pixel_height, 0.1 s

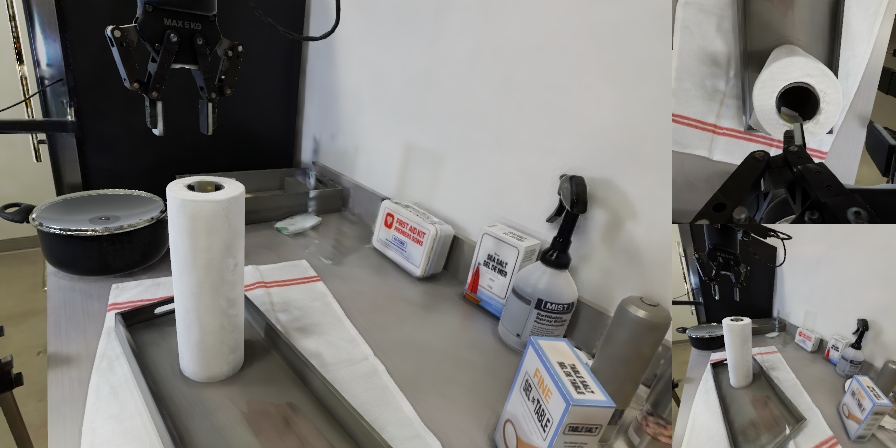R -166 86 455, -1 100 0, -77 0 -64, 49. Camera 448, 4 39 92, 100 -9 0

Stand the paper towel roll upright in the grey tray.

R182126360499501499501
